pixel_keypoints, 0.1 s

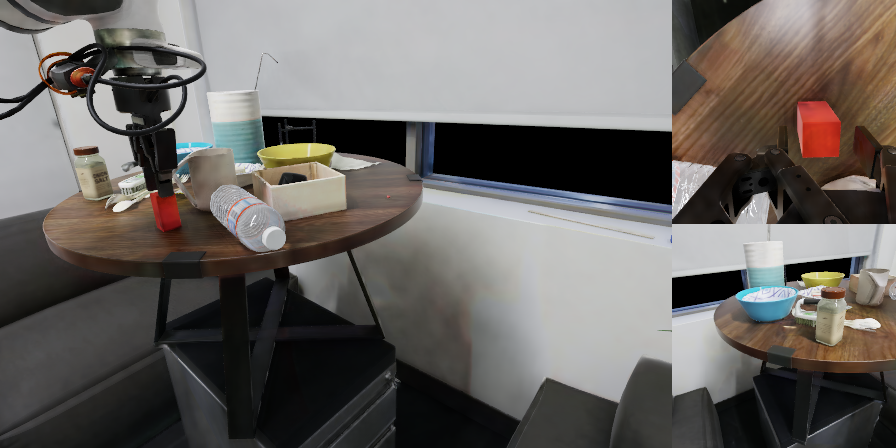R -277 -57 595, 3 94 35, -67 -24 70, 52. Camera 221, -4 -93 -37

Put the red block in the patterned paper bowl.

R311345510336467517321454510
